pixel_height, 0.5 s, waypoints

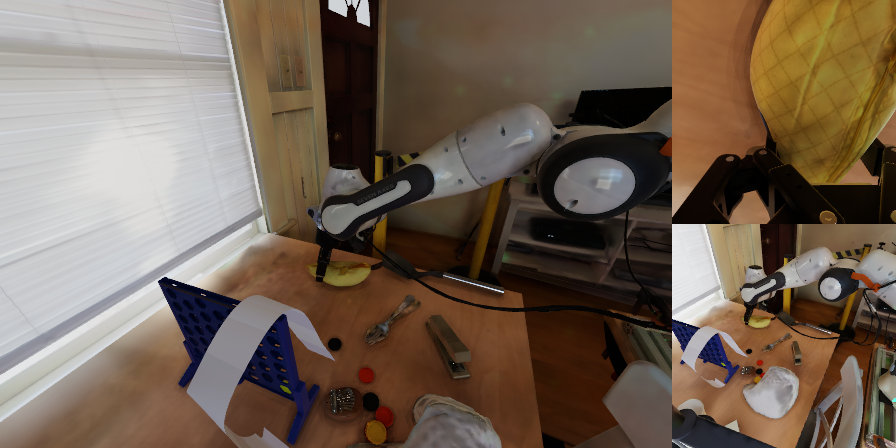R -74 511 650, -25 97 3, -11 0 -99, 66. Camera 532, -3 47 88, 100 5 0

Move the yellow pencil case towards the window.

R321273018500500500460
